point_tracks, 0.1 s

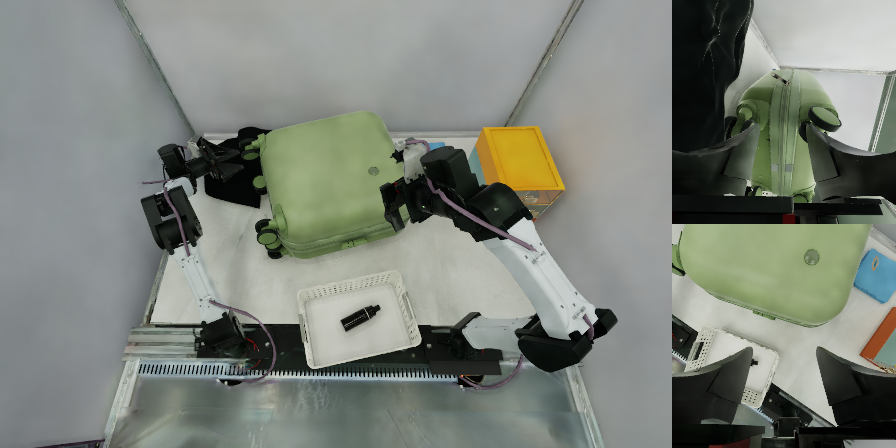R 149 -42 744, -40 -20 89, 82 -51 26, 83. L -322 -211 1083, 79 -49 37, 5 -55 -84, 62. Camera 956, -3 -49 -87
0: (439.3, 214.6, 0.637)
1: (384.6, 216.8, 0.731)
2: (420.2, 194.0, 0.757)
10: (202.0, 175.2, 1.039)
11: (234.1, 149.8, 1.049)
12: (239.1, 167.7, 1.118)

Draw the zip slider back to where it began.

0: (439.3, 214.6, 0.637)
1: (384.4, 216.9, 0.731)
2: (420.4, 193.9, 0.758)
10: (199.7, 177.3, 1.027)
11: (230.9, 148.1, 1.036)
12: (236.4, 171.5, 1.122)
